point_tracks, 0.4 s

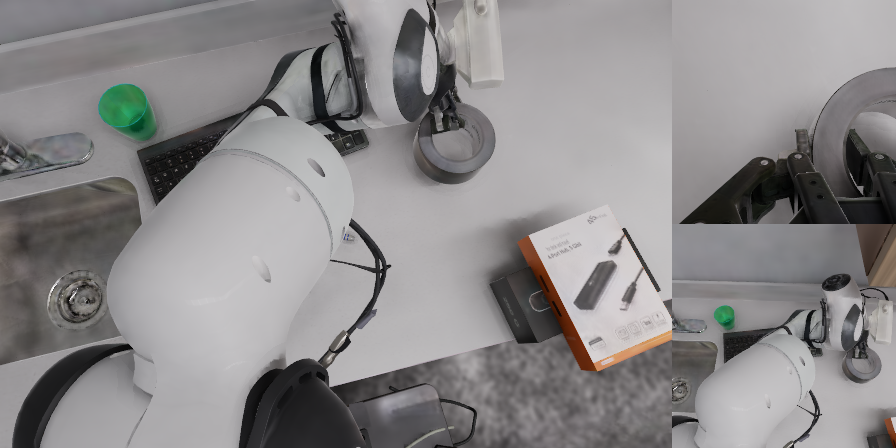R 188 -175 752, 50 23 84, 0 97 -26, 27. Camera 758, 0 -26 -97
0: (429.8, 76.5, 0.652)
1: (454.2, 100.1, 0.758)
2: (456.0, 126.9, 0.746)

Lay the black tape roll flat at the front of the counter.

0: (432.3, 69.6, 0.635)
1: (457.7, 102.6, 0.738)
2: (458.5, 114.5, 0.732)
